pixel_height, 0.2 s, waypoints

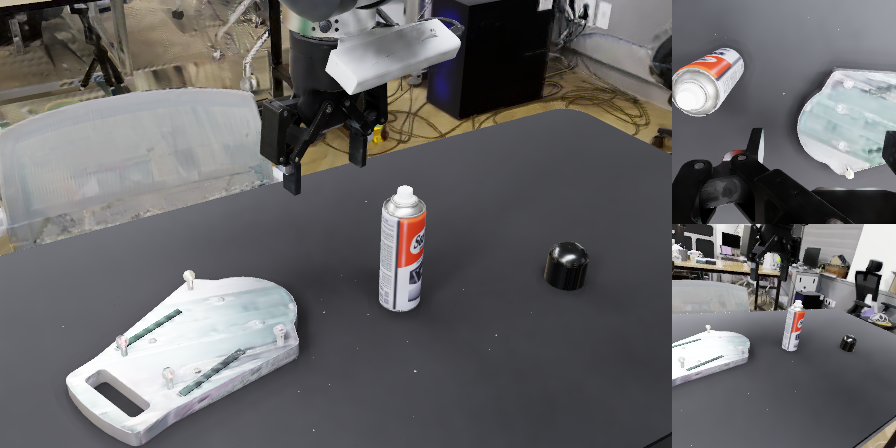R -10 393 709, -2 100 3, -75 1 -66, 86. Camera 611, 0 54 84, 100 0 0

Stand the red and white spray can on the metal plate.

R377170207496483498499
